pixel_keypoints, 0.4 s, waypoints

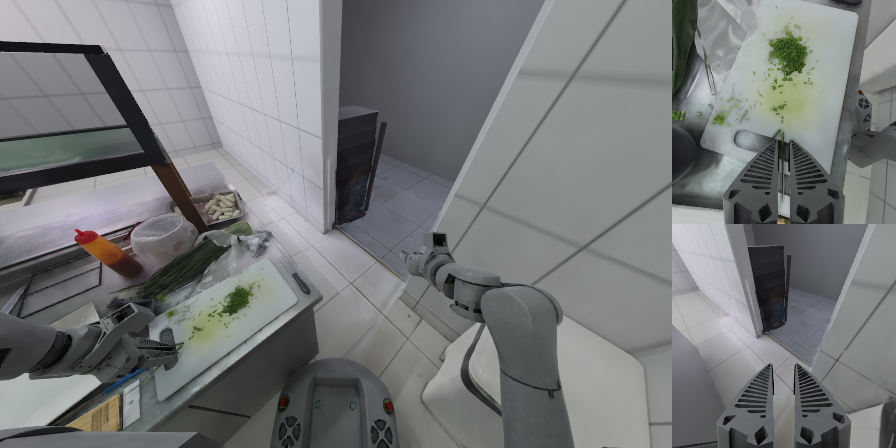R 263 108 675, 4 -4 100, 100 7 -4, 37. L -462 357 521, 12 57 81, 83 39 -39, 18. Base. Camera 654, 2 -74 -67

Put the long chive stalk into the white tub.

R587557500563544500582546500 L291689503337695507333685500 B500500500
